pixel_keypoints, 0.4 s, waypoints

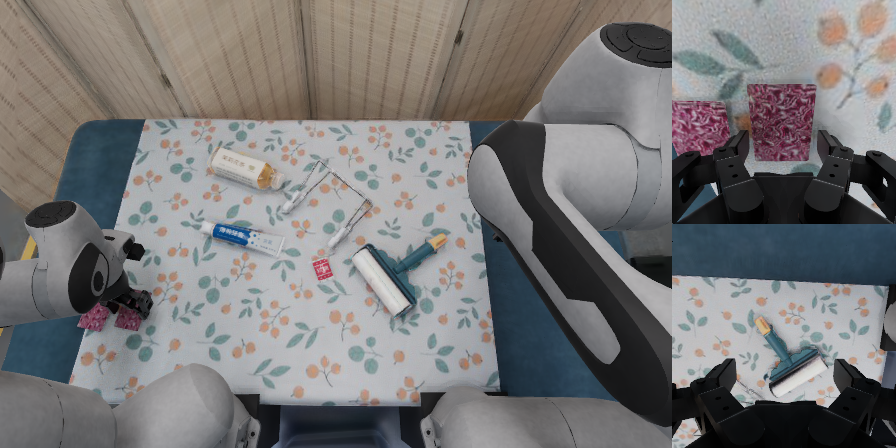R 254 -22 629, -1 39 92, 1 92 -39, 85. L -452 189 861, -4 63 78, 98 17 -8, 61. Camera 884, -1 -39 -92

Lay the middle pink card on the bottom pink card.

L273587505310633505281625504
